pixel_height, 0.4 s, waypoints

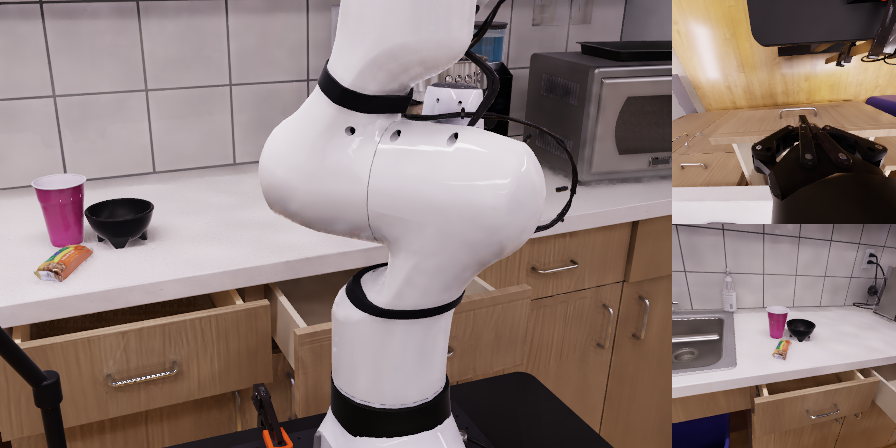R 158 492 964, 0 100 8, -95 2 -30, 0. Camera 666, 0 35 94, 100 0 0

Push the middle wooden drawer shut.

R438368070491491499500
